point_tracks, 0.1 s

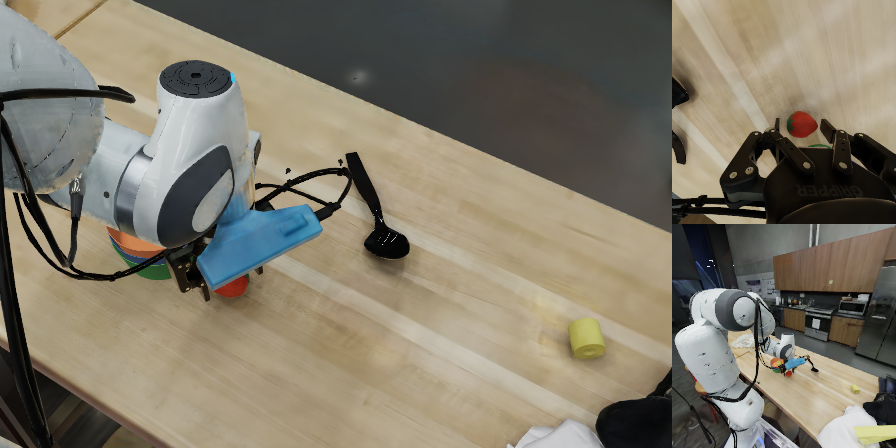R -132 71 1053, 0 62 79, -84 43 -34, 71. Camera 897, 0 -62 -79
0: (220.6, 221.3, 0.959)
1: (262.4, 264.3, 1.069)
2: (198.4, 296.9, 1.038)

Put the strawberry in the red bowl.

0: (220.6, 221.2, 0.959)
1: (248.6, 271.5, 1.062)
2: (212.9, 289.4, 1.045)
